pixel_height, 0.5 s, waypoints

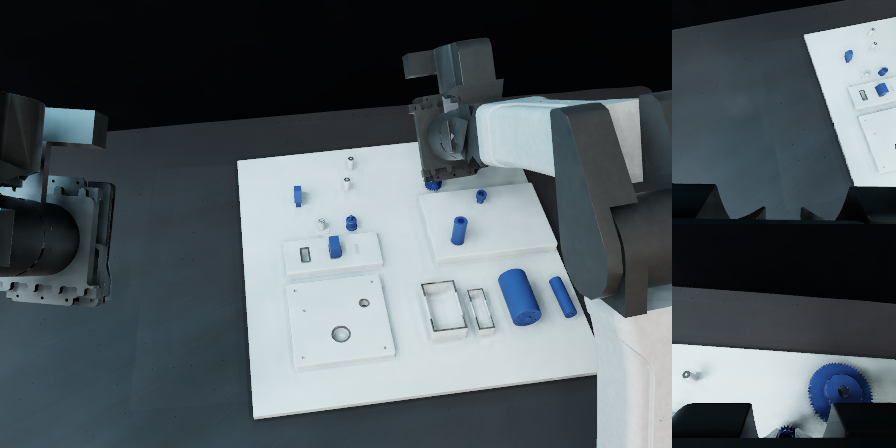R 117 675 664, -15 70 70, 98 0 21, 12. L -232 530 378, 7 79 61, 99 0 -11, 30. Camera 708, -1 76 65, 100 2 0

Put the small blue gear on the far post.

R424130102507496502488 L088291178500500500499
